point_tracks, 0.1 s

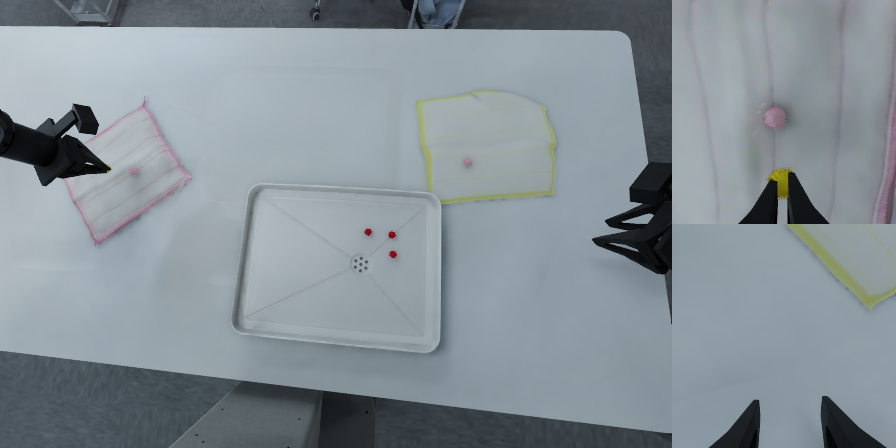R 413 13 400, -16 -1 99, 68 -73 10, 34. L -475 -113 538, 20 12 97, 55 80 -21, 5. Camera 541, -7 -19 -98
0: (743.6, 237.4, 0.281)
1: (599.9, 246.1, 0.397)
2: (620.2, 219.9, 0.402)
10: (21.3, 143.7, 0.421)
11: (103.9, 172.8, 0.535)
12: (99.3, 163.4, 0.541)

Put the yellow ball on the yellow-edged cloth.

0: (743.4, 237.7, 0.281)
1: (599.7, 246.3, 0.397)
2: (620.1, 219.9, 0.403)
10: (47.2, 134.7, 0.410)
11: (127.0, 163.0, 0.525)
12: (122.9, 155.4, 0.529)
